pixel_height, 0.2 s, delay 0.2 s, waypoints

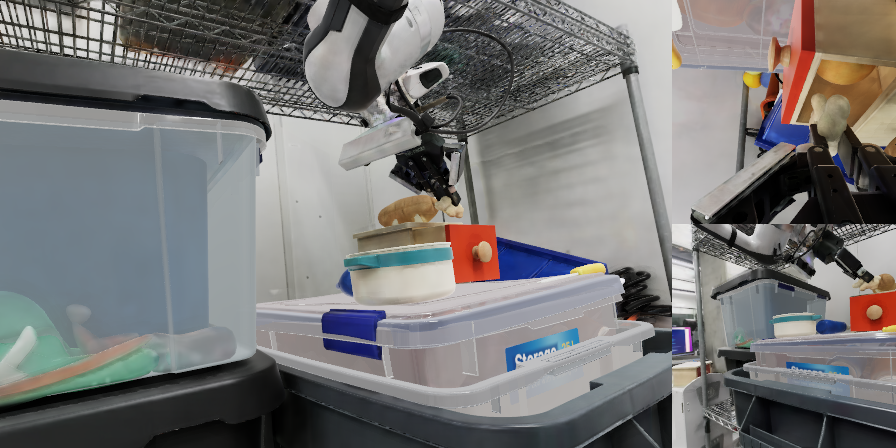R 194 -105 635, 51 73 46, -66 -1 75, 16. Camera 291, 1 -13 99, 100 9 0

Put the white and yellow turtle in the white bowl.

R449197398500501499501
